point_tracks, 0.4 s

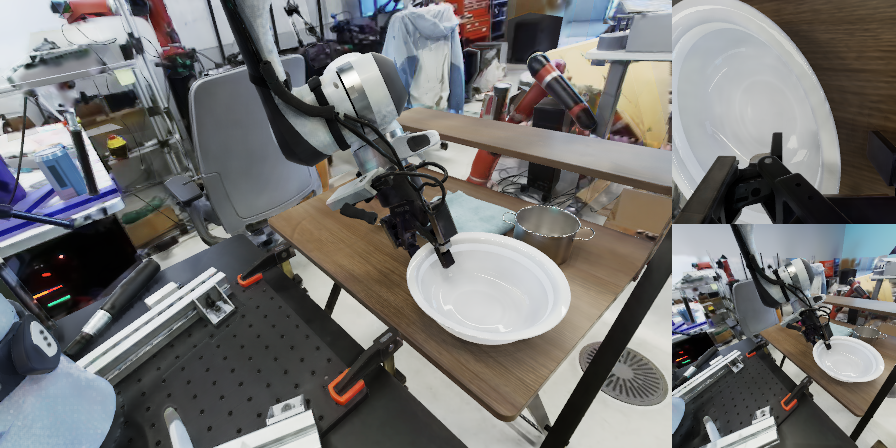R 159 64 556, 43 90 7, -40 13 91, 64. Camera 427, -14 -82 -55
0: (402.8, 196.4, 0.548)
1: (451.9, 262.5, 0.517)
2: (417.4, 263.6, 0.594)

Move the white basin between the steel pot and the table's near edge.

0: (394.1, 169.5, 0.539)
1: (443.4, 235.2, 0.508)
2: (409.6, 240.2, 0.584)
